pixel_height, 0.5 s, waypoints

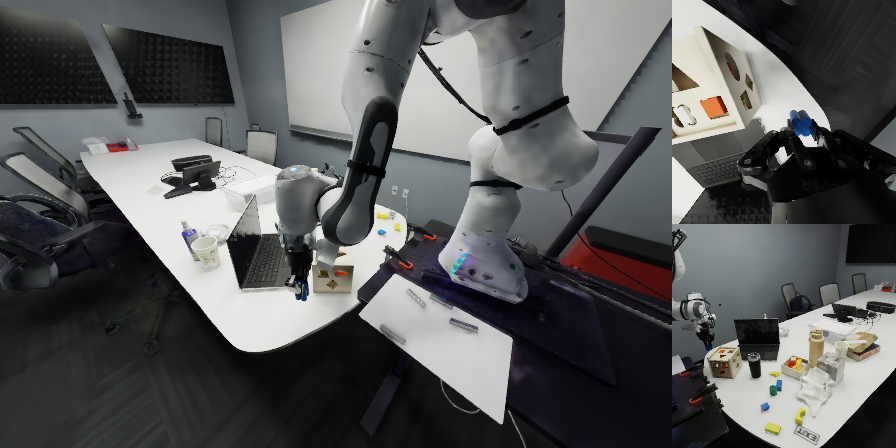R -88 471 390, -2 100 0, -23 0 -97, 35. Camera 610, 1 54 84, 100 -3 0

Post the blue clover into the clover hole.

R316245224500484498465
